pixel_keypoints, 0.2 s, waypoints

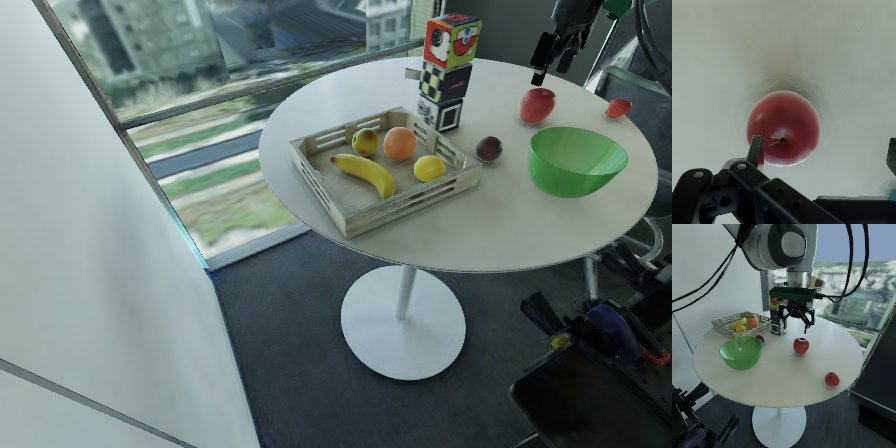R 466 -318 706, 8 68 73, -82 46 -33, 88. Camera 449, -7 -68 -73

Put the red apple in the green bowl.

R736189527725270522697291522
